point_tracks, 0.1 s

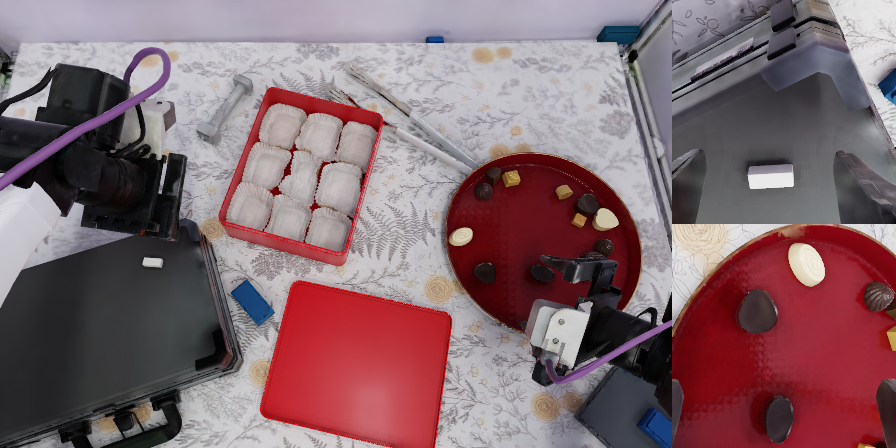R 254 89 631, -64 -29 71, 20 -96 -21, 88. L -238 2 644, 8 9 99, 99 14 -9, 55. Camera 755, 1 -34 -94
0: (639.4, 337.9, 0.546)
1: (525.2, 333.9, 0.642)
2: (549.7, 254.6, 0.620)
10: (100.7, 214.9, 0.525)
11: (179.5, 229.5, 0.641)
12: (123.7, 221.0, 0.648)

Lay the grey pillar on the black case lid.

0: (639.4, 337.8, 0.546)
1: (525.2, 334.0, 0.642)
2: (549.6, 254.6, 0.620)
10: (101.0, 181.5, 0.540)
11: (182.8, 192.7, 0.654)
12: (129.9, 179.2, 0.663)
